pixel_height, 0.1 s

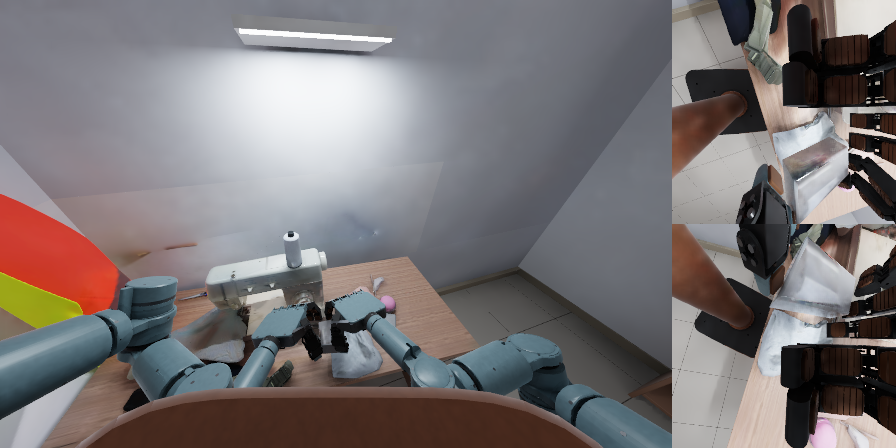R 10 551 269, -5 92 -38, 4 -38 -92, 77, tips -68 -62 115, -101 -165 116, -65 -153 116, -14 -82 61, 5 -92 52. L -69 551 256, 35 88 -31, -21 40 89, 103, tips -76 60 116, -100 176 110, -75 188 107, -12 82 59, 8 92 53. Base. Camera 711, 0 55 84, 100 1 0

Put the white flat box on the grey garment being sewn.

R341336159500500500495t500500500i500500500m500500500r500500500l500500501 L314341157499499500504t500501500i500500500m500500500r500500500l500500500 B500500500
